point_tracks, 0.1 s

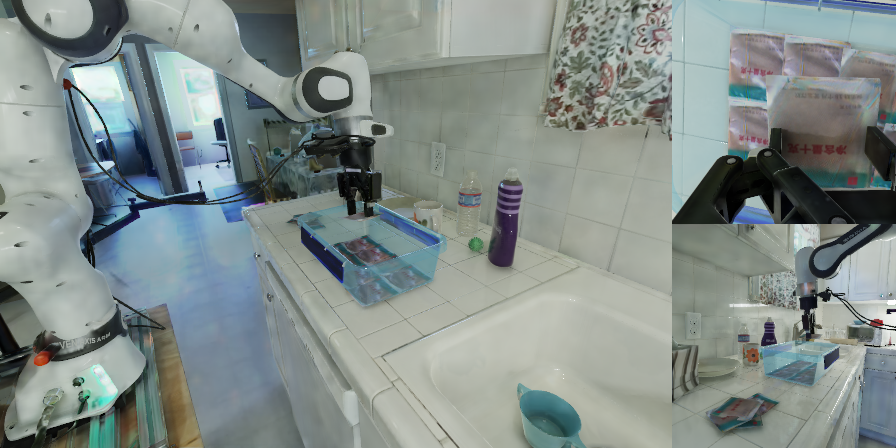R 58 -24 777, 9 97 20, -53 -12 84, 64. Camera 438, -7 -92 -38
0: (356.1, 162.6, 0.753)
1: (371.4, 215.6, 0.742)
2: (350.2, 212.3, 0.813)

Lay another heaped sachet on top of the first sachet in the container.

0: (362.4, 172.2, 0.725)
1: (378.1, 226.8, 0.712)
2: (360.6, 223.8, 0.778)
